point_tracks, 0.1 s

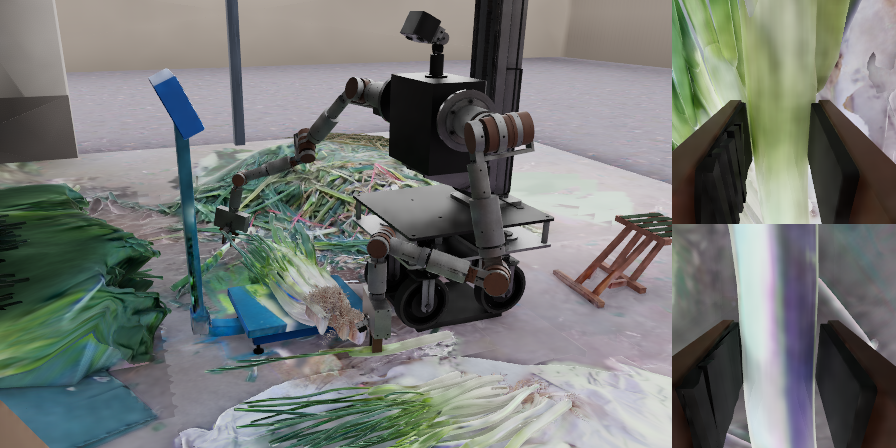R -467 79 2564, -21 93 31, -92 -29 25, 30. L 107 326 1597, 0 94 35, -17 -34 93, 23. Camera 1024, 0 -94 -34
0: (232.6, 216.4, 2.527)
1: (233.3, 243.9, 2.558)
2: (223.2, 240.4, 2.570)
10: (376.5, 305.2, 1.556)
11: (373.8, 340.5, 1.617)
12: (377.5, 349.0, 1.577)

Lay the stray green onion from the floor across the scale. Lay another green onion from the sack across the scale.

0: (231.0, 203.2, 2.513)
1: (229.2, 230.1, 2.547)
2: (225.2, 228.8, 2.552)
10: (369.5, 289.9, 1.512)
11: (368.2, 329.1, 1.562)
12: (368.8, 333.0, 1.543)
